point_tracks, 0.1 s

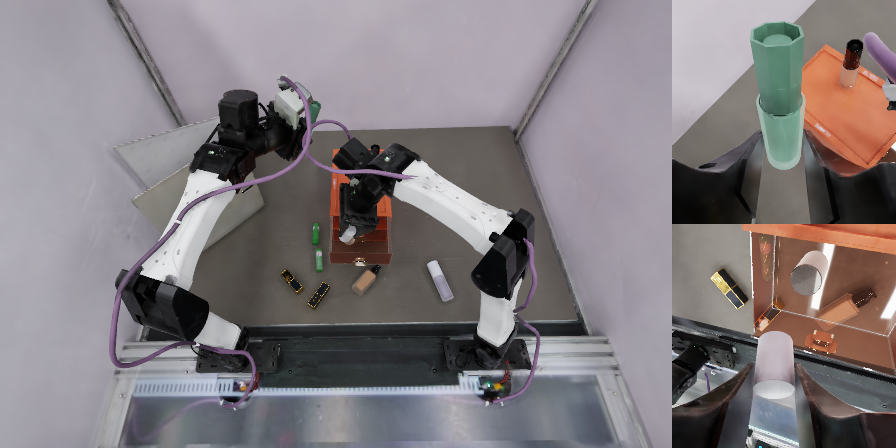R 30 17 824, -27 36 89, 96 12 25, 29. L -73 -200 777, 63 -44 64, 69 69 -20, 30. Camera 924, -4 -51 -86
0: (366.2, 211.1, 0.717)
1: (338.4, 230.0, 0.818)
2: (358.4, 232.3, 0.830)
10: (262.1, 150.8, 0.700)
11: (310.7, 141.4, 0.772)
12: (295.6, 127.0, 0.782)

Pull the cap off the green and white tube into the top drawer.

0: (362.8, 215.4, 0.732)
1: (345.6, 231.6, 0.841)
2: (353.7, 232.4, 0.845)
10: (271.0, 133.2, 0.715)
11: (321.1, 119.9, 0.766)
12: (316.1, 113.9, 0.772)
